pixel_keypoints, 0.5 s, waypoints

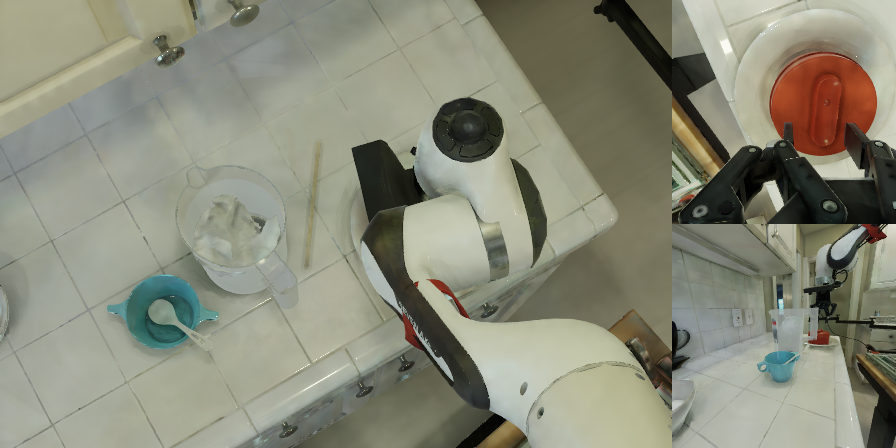R 130 -13 1402, 1 23 97, -21 -95 23, 48. Camera 1492, 0 -24 -97

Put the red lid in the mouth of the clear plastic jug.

R604445543600520539590446539
